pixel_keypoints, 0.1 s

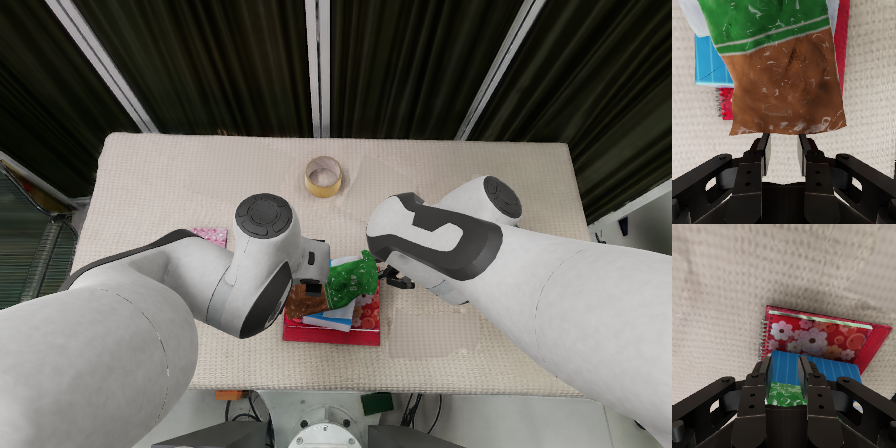R 92 85 810, -40 38 83, 13 93 -35, 25. L -108 127 782, -6 42 90, -5 90 -43, 25. Camera 878, 5 -39 -92

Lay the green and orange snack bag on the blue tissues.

R564539517530557511533584512 L445564513449609514452571514
